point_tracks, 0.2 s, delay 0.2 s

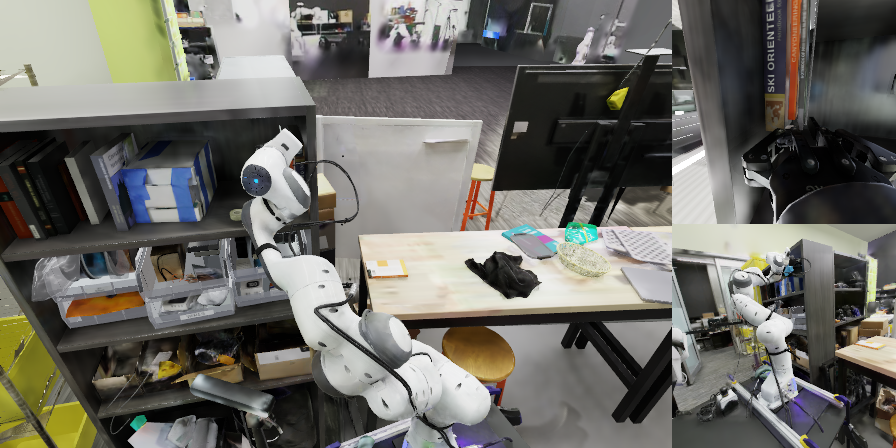R -154 -239 1117, 6 -42 91, -100 -4 4, 25. Camera 1129, 0 -84 -54
0: (276.5, 154.3, 1.008)
1: (292.0, 144.5, 1.116)
2: (277.3, 144.0, 1.118)

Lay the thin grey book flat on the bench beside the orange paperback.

0: (276.4, 154.8, 1.002)
1: (292.3, 144.6, 1.109)
2: (277.8, 144.2, 1.112)
